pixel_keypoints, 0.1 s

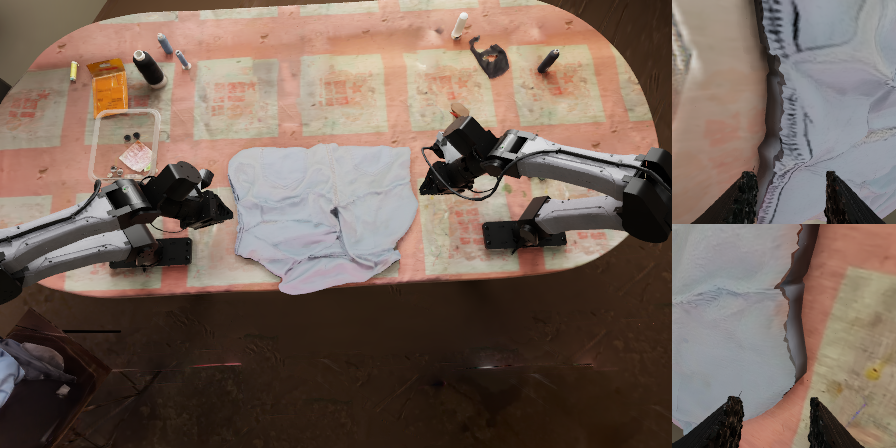R 225 -82 993, -51 32 80, 84 -3 55, 33. L -270 -18 984, 53 15 83, 83 -27 -48, 32. Camera 1010, -1 -25 -97

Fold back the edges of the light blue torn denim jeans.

R628420504585451506597452501 L351472501401479499384489503
